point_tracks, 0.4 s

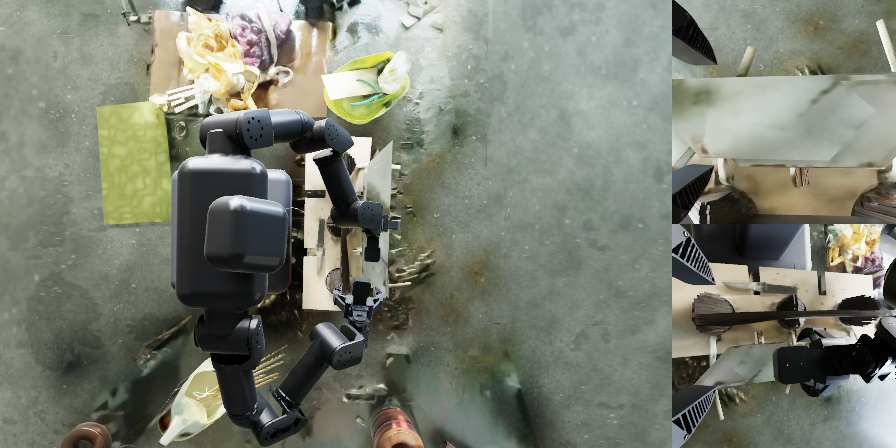R 65 188 1758, 1 -43 90, 100 8 3, 94. L 144 5 1954, 14 7 99, -99 -7 15, 94. Camera 1996, 2 -1 -100
0: (358.4, 308.1, 1.649)
1: (338.7, 284.4, 1.756)
2: (376.2, 287.3, 1.759)
10: (375.7, 223.1, 1.836)
11: (361.7, 224.4, 1.963)
12: (395.4, 226.7, 1.946)

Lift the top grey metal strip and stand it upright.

0: (358.4, 308.0, 1.649)
1: (338.8, 284.3, 1.756)
2: (376.2, 287.2, 1.759)
10: (375.4, 223.3, 1.839)
11: (361.4, 224.7, 1.965)
12: (395.0, 226.5, 1.948)
